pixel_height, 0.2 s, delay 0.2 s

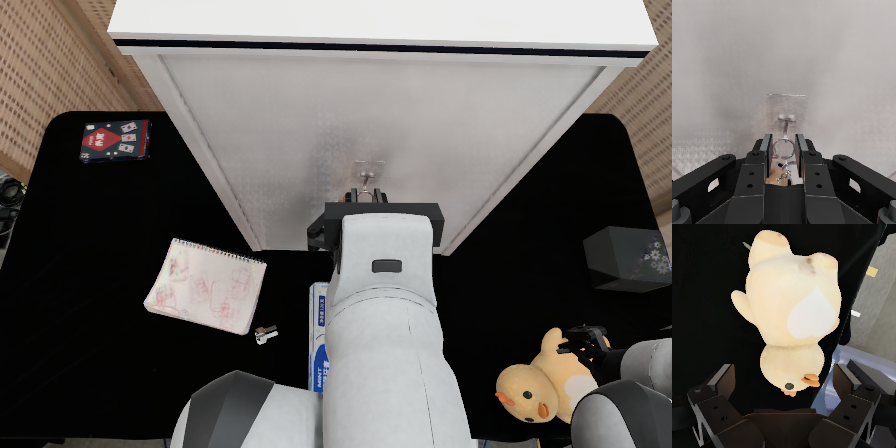R 373 640 1, 0 100 1, 31 1 -95, 85. L 39 425 195, 0 57 82, 100 0 0, 20. Camera 800, 1 93 37, 100 -1 0

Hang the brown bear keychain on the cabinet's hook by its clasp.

R580380160500500500499 L368197379500499500480
